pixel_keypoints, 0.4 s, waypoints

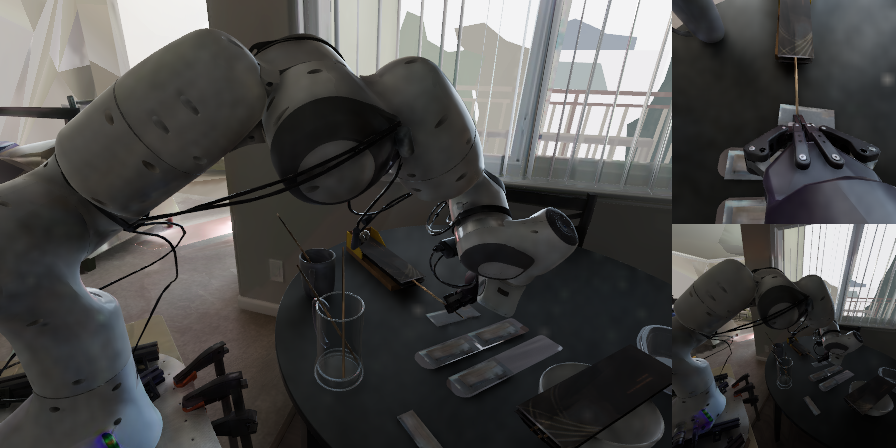R 262 188 881, -28 54 80, 89 -17 42, 5. Camera 562, 1 -92 -39

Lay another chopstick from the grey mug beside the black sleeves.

R646591500608627496622619505
